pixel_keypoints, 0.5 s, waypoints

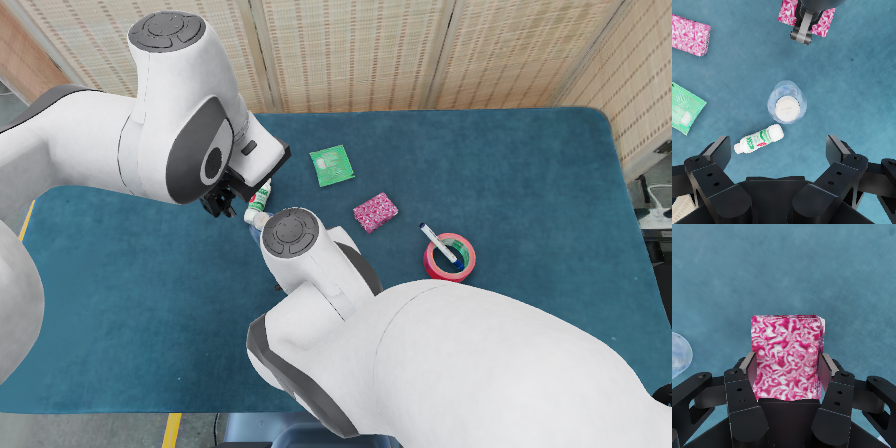R -41 139 767, 4 39 92, 54 76 -35, 53. L -146 -54 666, 3 38 92, -62 73 -28, 85. Camera 843, -3 -38 -92

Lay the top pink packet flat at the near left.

R363614504380622495387643514 L394394500392486500434420500
